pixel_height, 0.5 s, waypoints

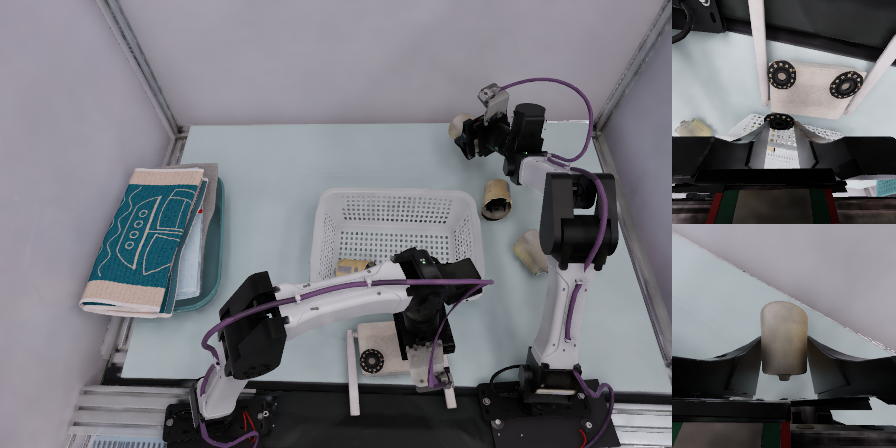R 274 854 786, -46 31 83, 87 -4 50, 64. L 109 855 304, 14 98 -12, -99 12 -11, 40. Camera 959, -5 84 53, 100 6 0

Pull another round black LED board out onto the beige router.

R466138064495510503459 L421328072514513514460
